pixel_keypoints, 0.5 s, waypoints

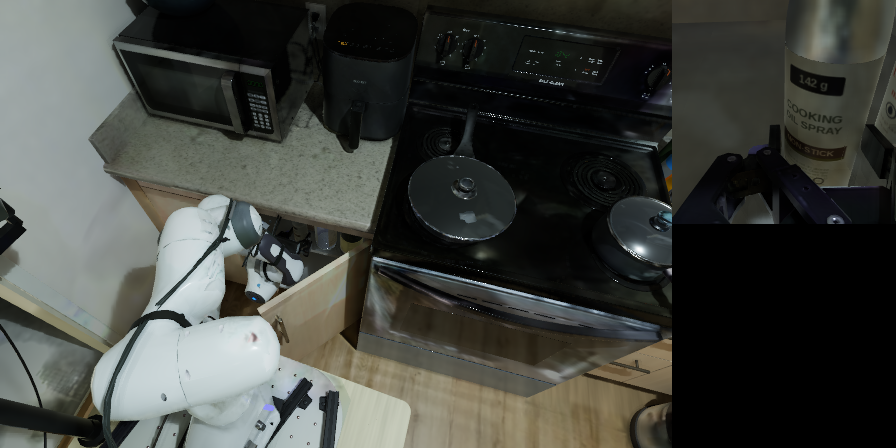R -132 32 1450, 35 -58 74, 93 31 -20, 63. Camera 892, 0 -55 -83

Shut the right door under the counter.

R443545442451516456471531451
